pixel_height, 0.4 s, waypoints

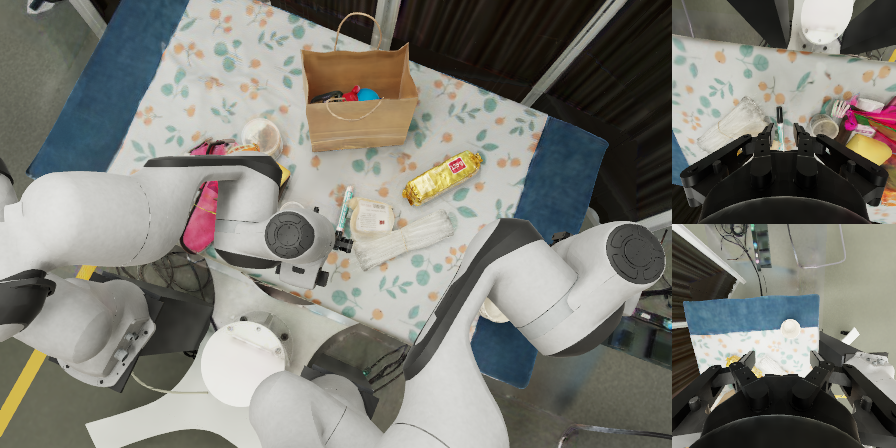R 325 953 86, 0 100 0, -42 0 -91, 85. L -29 1142 189, 14 98 15, -96 9 28, 31. Camera 1248, -1 98 19, 100 1 0

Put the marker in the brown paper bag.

R536281295 L335242026498497498501
